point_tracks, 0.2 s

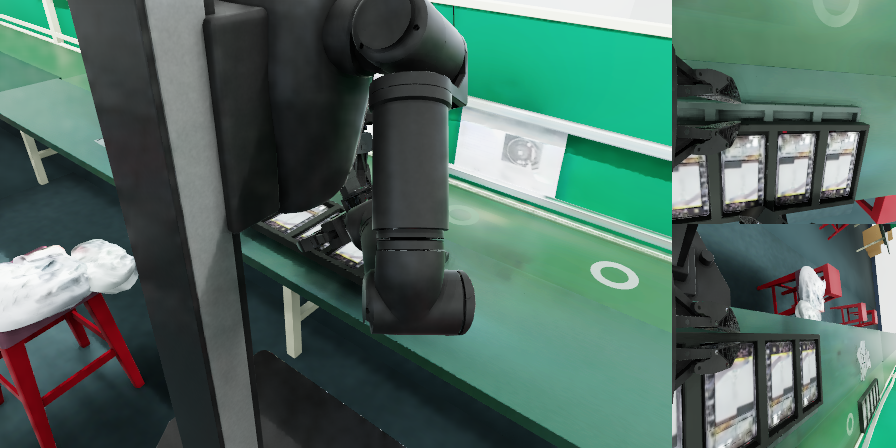R -70 43 1111, -63 26 73, 64 -36 68, 12. L 56 -58 1253, 9 98 19, -62 21 -76, 25. Camera 706, 1 -83 -55
0: (338.8, 230.0, 1.023)
1: (298.7, 246.7, 1.100)
2: (308.8, 240.9, 1.122)
10: (354.6, 151.1, 1.230)
11: (353.4, 201.8, 1.236)
12: (364.1, 198.7, 1.270)

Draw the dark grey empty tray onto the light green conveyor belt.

0: (337.0, 228.3, 1.021)
1: (298.3, 243.4, 1.101)
2: (304.6, 239.8, 1.115)
10: (354.6, 151.1, 1.230)
11: (353.5, 201.7, 1.236)
12: (363.9, 198.7, 1.270)
